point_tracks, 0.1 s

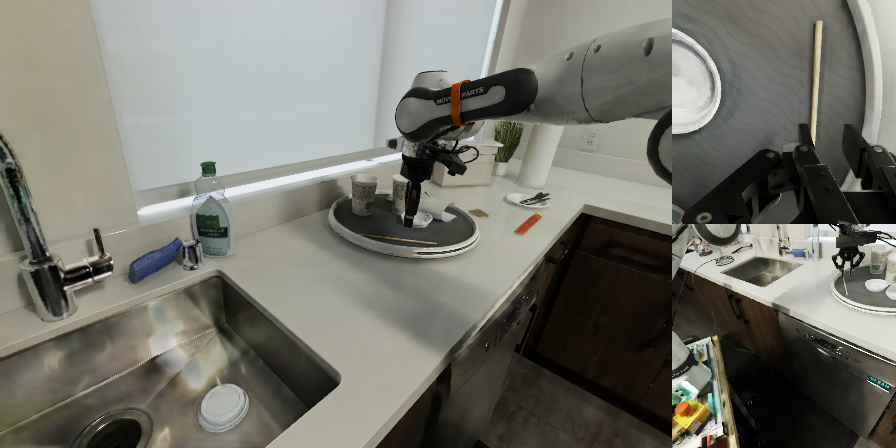R 187 -10 846, -5 90 42, -19 41 -89, 27. Camera 420, 5 -91 -42
0: (415.6, 175.2, 0.795)
1: (408.4, 216.6, 0.867)
2: (408.6, 223.8, 0.825)

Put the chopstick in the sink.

0: (413.6, 187.4, 0.809)
1: (406.6, 227.1, 0.881)
2: (406.7, 234.6, 0.839)
